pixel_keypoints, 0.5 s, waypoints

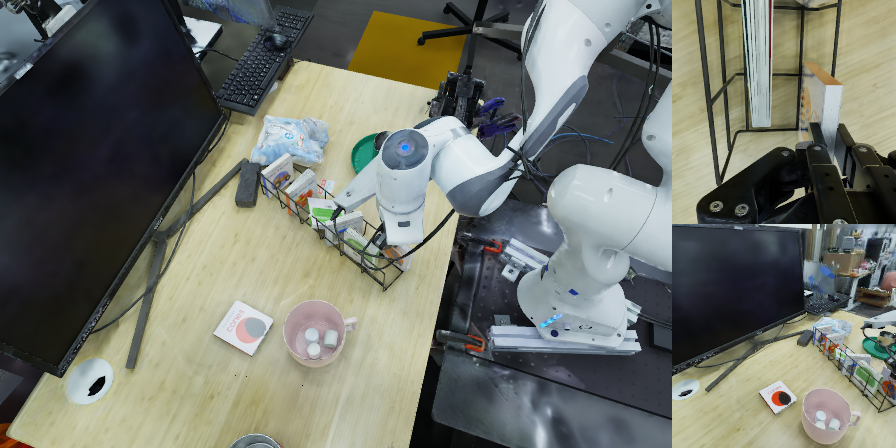R 130 33 987, 7 42 90, 68 -68 26, 14. Camera 972, 0 -52 -85

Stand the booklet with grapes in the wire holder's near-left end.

R563489504557531503563522500
